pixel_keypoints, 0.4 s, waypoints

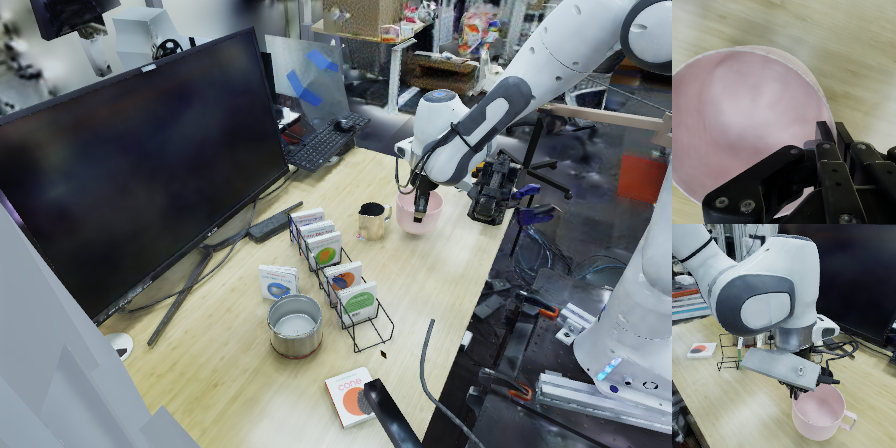R 215 -18 1118, 1 72 69, -19 68 -71, 4. Camera 798, 0 -78 -63

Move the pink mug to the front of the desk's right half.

R599425523593477518592483523
